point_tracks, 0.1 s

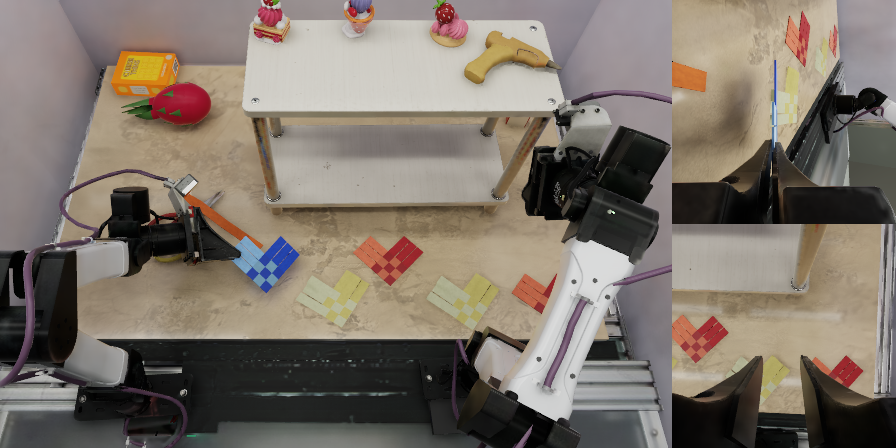R 312 -52 777, -5 -38 92, 100 -4 4, 32. L -193 51 952, 88 -10 46, 43 -22 -88, 1. Camera 956, 1 -46 -89
0: (576.9, 219.4, 0.666)
1: (522.1, 191.1, 0.776)
2: (555.4, 189.9, 0.778)
10: (167.7, 259.0, 0.897)
11: (235.0, 249.8, 0.942)
12: (232.2, 251.7, 0.961)

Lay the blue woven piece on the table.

0: (576.9, 219.3, 0.667)
1: (522.4, 191.1, 0.777)
2: (555.1, 189.8, 0.778)
10: (160.3, 265.4, 0.904)
11: (228.8, 262.3, 0.937)
12: (227.2, 262.9, 0.955)
